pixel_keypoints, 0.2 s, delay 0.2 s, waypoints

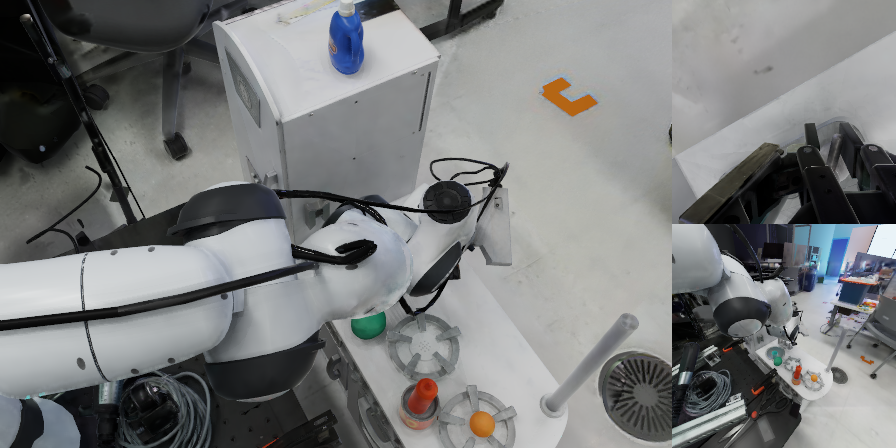R 219 55 1237, 17 26 95, 0 97 -26, 20. Camera 1133, 0 -54 -84

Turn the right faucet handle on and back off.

R612524498614533497611558499
